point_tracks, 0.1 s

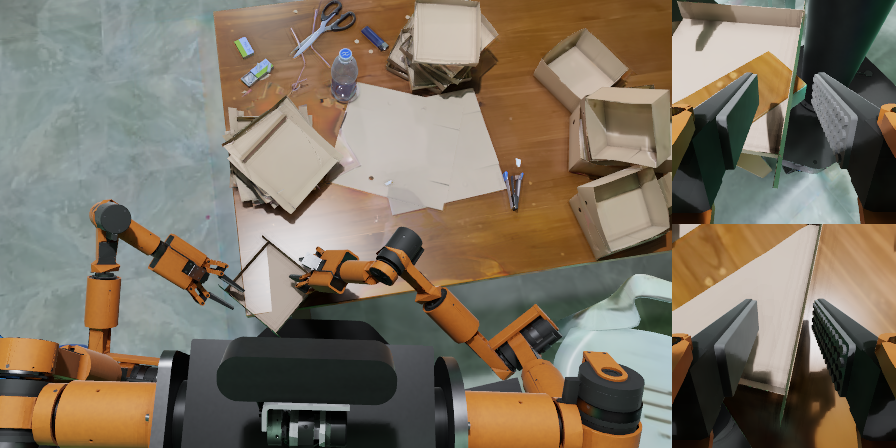R -80 102 1319, -50 5 86, 45 -84 31, 35. L -226 158 1295, 66 54 52, -50 84 -23, 35. Camera 1337, 1 -29 -96
0: (326.5, 270.8, 1.215)
1: (294.2, 280.5, 1.310)
2: (305.9, 259.1, 1.327)
10: (189.2, 268.9, 1.232)
11: (225.8, 307.2, 1.288)
12: (239.4, 285.5, 1.301)

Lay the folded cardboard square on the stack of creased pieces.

0: (325.4, 270.4, 1.212)
1: (294.3, 279.6, 1.310)
2: (307.2, 258.3, 1.326)
10: (190.9, 268.0, 1.231)
11: (225.9, 307.5, 1.288)
12: (240.4, 285.6, 1.301)
